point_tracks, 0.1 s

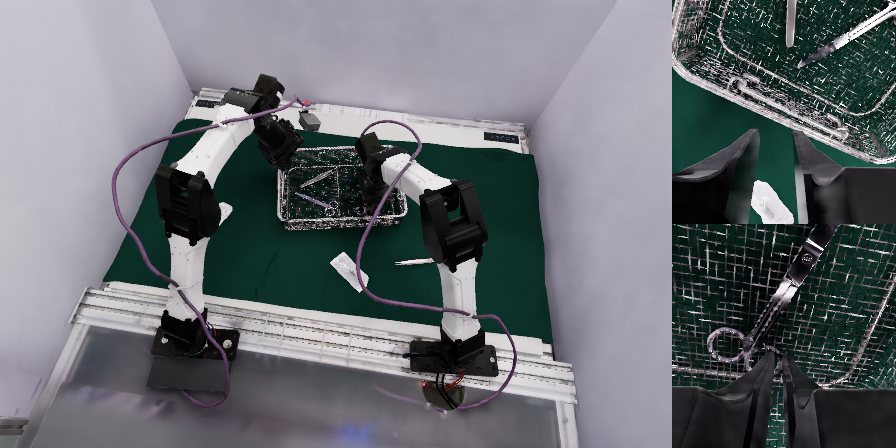R 104 -47 1055, -5 23 97, 97 -21 10, 6. L -146 -164 996, 34 27 90, 52 75 -42, 25. Camera 932, 0 -48 -88
0: (379.7, 194.5, 0.938)
1: (368.3, 208.3, 1.054)
2: (377.2, 206.4, 1.056)
10: (258.0, 141.8, 0.887)
11: (285.4, 168.6, 0.986)
12: (277.7, 157.2, 1.005)

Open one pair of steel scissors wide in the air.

0: (381.4, 180.7, 0.886)
1: (369.5, 196.0, 1.001)
2: (376.7, 194.6, 1.004)
10: (258.0, 141.7, 0.887)
11: (285.4, 168.8, 0.986)
12: (277.5, 157.1, 1.005)
